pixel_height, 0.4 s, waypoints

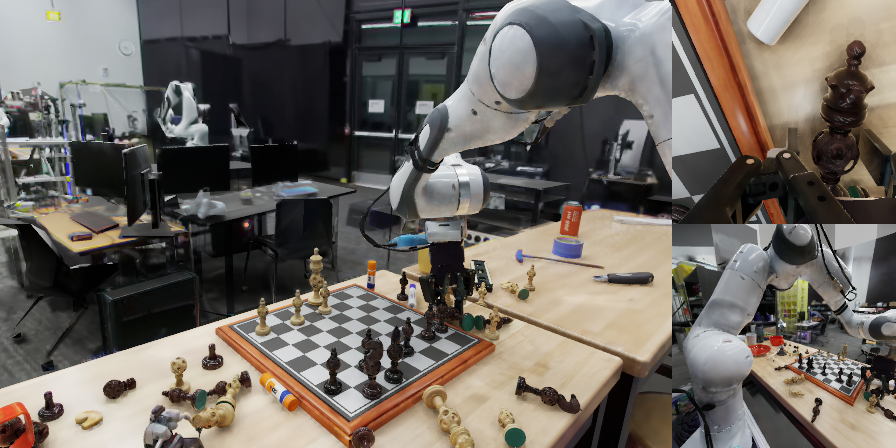R 257 399 824, 9 98 -17, 89 0 46, 44. Camera 412, 1 24 97, 100 -3 0

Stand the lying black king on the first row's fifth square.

R450313018498501499501
